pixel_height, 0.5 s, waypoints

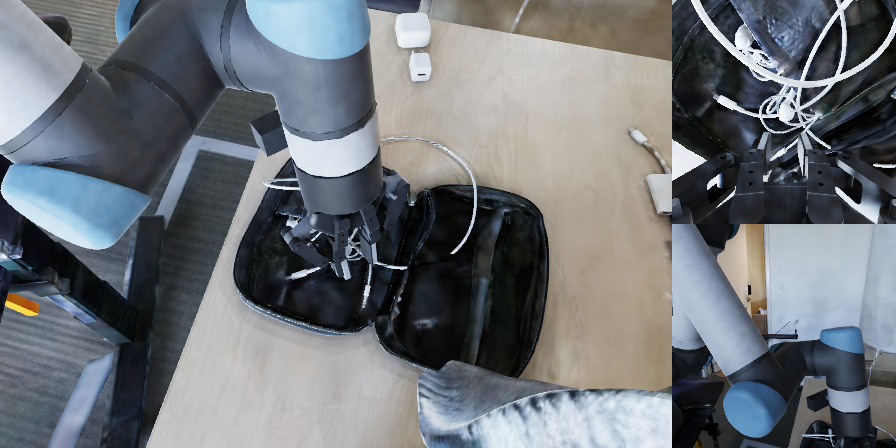R 18 505 218, 13 97 -23, 85 1 52, 26. Camera 554, 0 89 45, 100 0 0

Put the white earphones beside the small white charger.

R353258038501499500499
